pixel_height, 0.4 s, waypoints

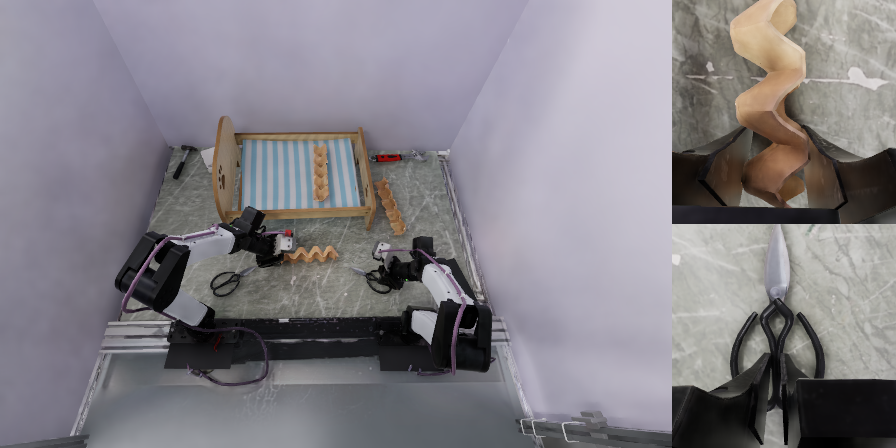R 206 955 360, -66 71 23, 39 6 92, 9. L -128 952 427, 68 73 7, 3 6 -100, 43. Camera 974, 5 86 51, 100 -6 0

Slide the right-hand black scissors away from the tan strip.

R381277020505498498517 L280258021500500500498
